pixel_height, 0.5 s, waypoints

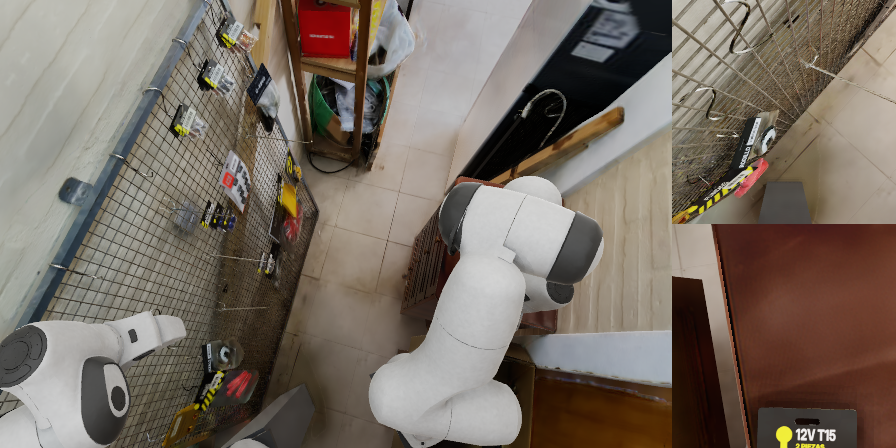R 483 1075 117, -1 100 2, 42 -1 91, 55. L -382 718 -20, 0 100 -2, 89 0 45, 78. Camera 1219, -2 95 32, 100 2 0

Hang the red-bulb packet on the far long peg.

R509308047499502499501
